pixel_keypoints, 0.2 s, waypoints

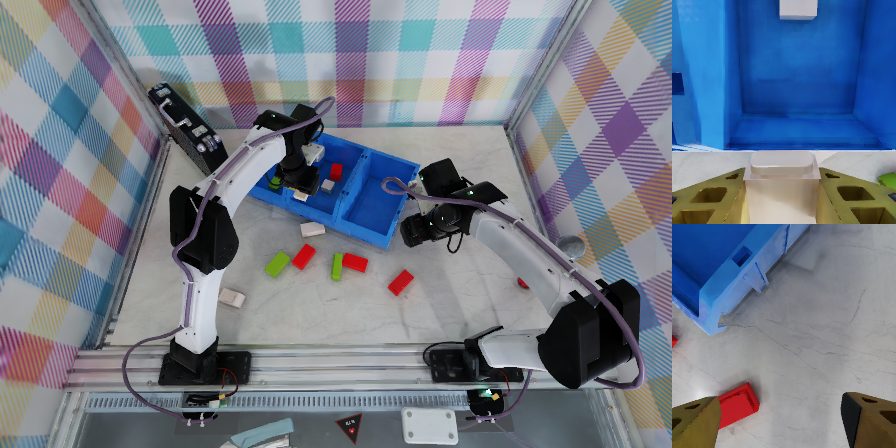R 203 17 806, -9 21 97, 94 -31 16, 64. L -84 -89 883, 10 38 92, 92 32 -23, 31. Camera 852, -1 -50 -87

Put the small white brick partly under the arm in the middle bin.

R606494500571518501601504499 L470405517484446518470438515
